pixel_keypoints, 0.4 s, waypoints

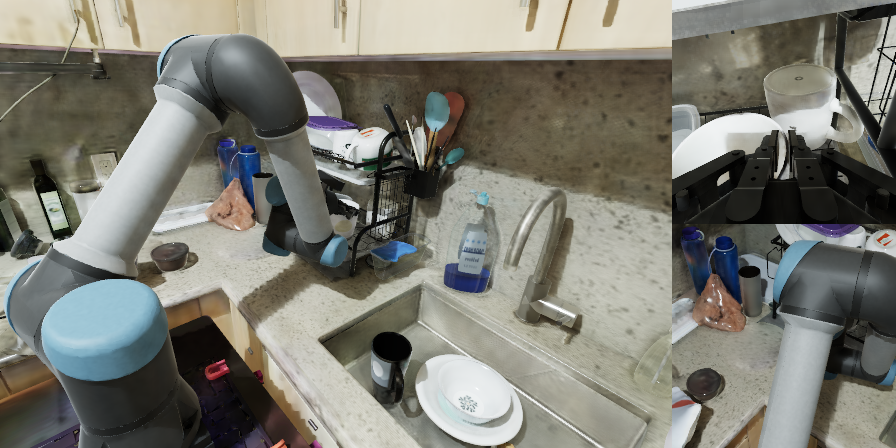R 50 -41 1008, 66 15 74, 62 45 -64, 9. Camera 700, 3 -91 -42

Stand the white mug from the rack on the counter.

R487458482512468481516472487
